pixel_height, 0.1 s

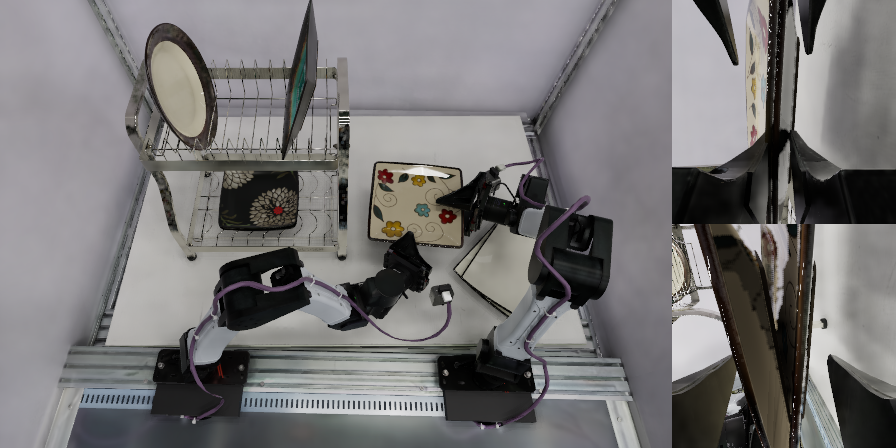R 248 840 521, -87 20 45, 19 98 -8, 74. L 166 839 437, 64 13 76, 3 98 -20, 15. Camera 968, 0 87 50, 100 0 0

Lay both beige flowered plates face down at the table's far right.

R445205137506503498501 L414236148503500491485
